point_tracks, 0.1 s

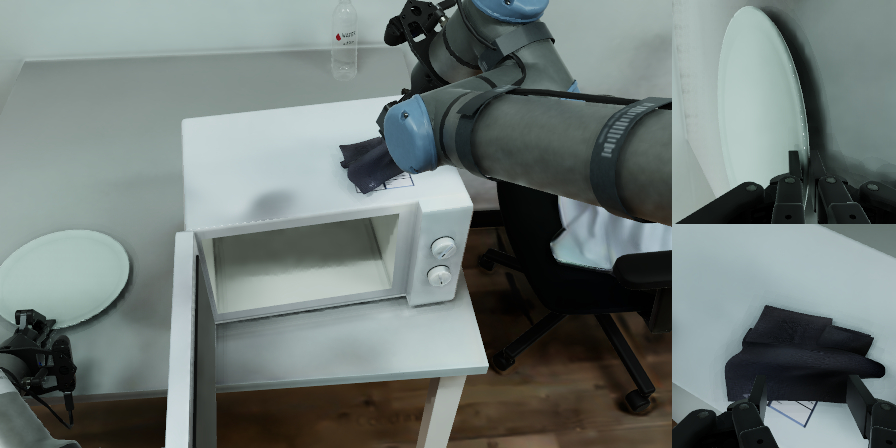R 97 -147 964, -31 32 89, 77 -46 43, 57. L -497 179 1121, -6 -26 96, 4 96 26, 8. Camera 961, 0 -69 -73
0: (437.1, 83.2, 0.856)
1: (381.9, 135.5, 0.947)
2: (419.6, 115.1, 0.980)
10: (19.8, 359.5, 1.005)
11: (49.3, 334.9, 1.124)
12: (46.7, 320.0, 1.117)

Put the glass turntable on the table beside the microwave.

0: (437.1, 83.1, 0.856)
1: (382.0, 135.5, 0.947)
2: (419.5, 115.1, 0.980)
10: (20.6, 360.3, 1.005)
11: (50.7, 339.6, 1.127)
12: (46.7, 316.7, 1.115)
